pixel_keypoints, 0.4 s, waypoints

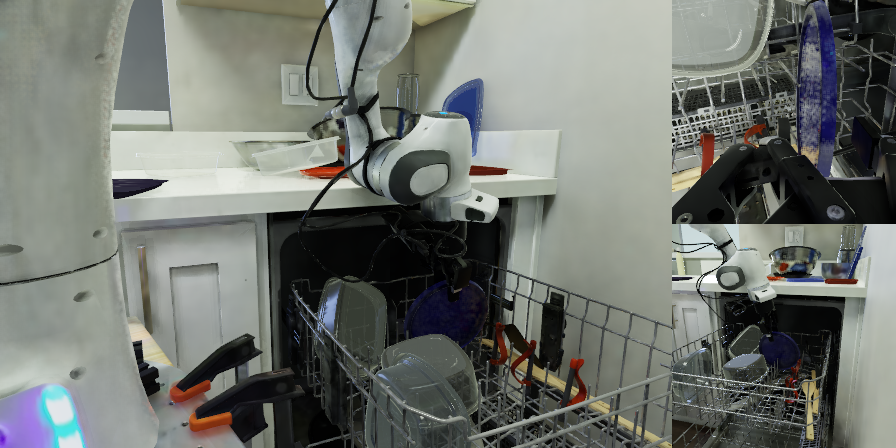R 219 128 837, 13 89 44, -28 -40 87, 50. Camera 93, 0 -98 -20

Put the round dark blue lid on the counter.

R609517501620613498600582504
